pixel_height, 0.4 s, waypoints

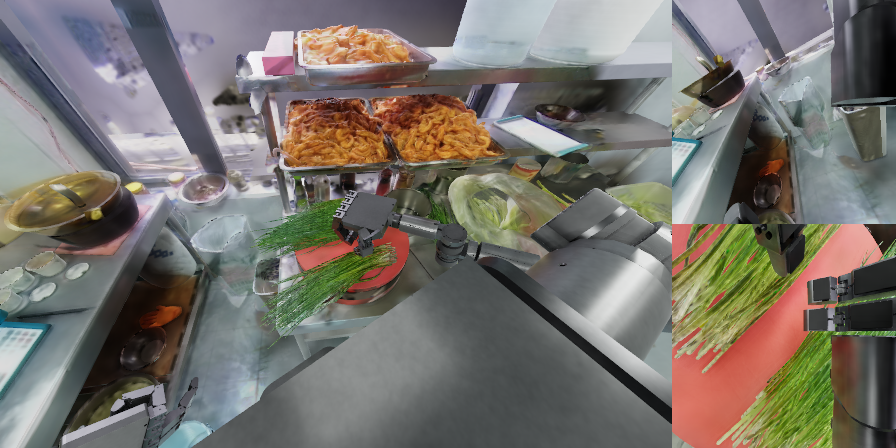R 61 593 449, 5 100 -2, 29 -3 -96, 31, tips -108 -51 143, -111 -80 143, -89 -99 144, -52 -80 41, -35 -101 41. L -520 716 39, -68 36 64, 69 3 72, 168, tips -105 4 160, -204 186 113, -181 211 113, -46 83 41, -28 103 40. Base. Head -32 48. Camera 776, 0 74 67, 100 0 0

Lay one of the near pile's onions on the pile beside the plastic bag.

R354248159500500501498t500501501i500500499r500500499l500500499 L122408060500500500500t500500500i500500500m500500500r500500500l500500500 B500500500 E500500
